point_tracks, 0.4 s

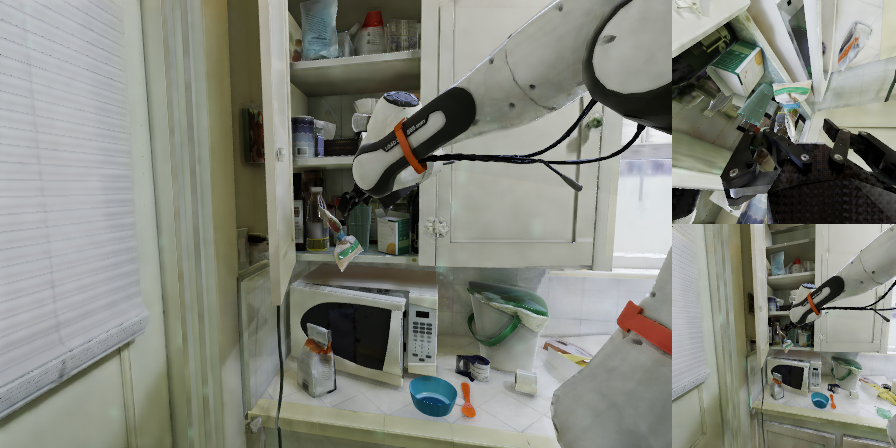R 52 -38 879, -21 57 79, -70 48 -53, 84. Camera 560, -1 -99 -10
0: (367.6, 180.0, 0.784)
1: (367.4, 201.6, 0.906)
2: (341.9, 219.2, 0.851)

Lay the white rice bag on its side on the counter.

0: (351.9, 189.8, 0.849)
1: (351.5, 206.6, 0.974)
2: (329.4, 225.7, 0.917)
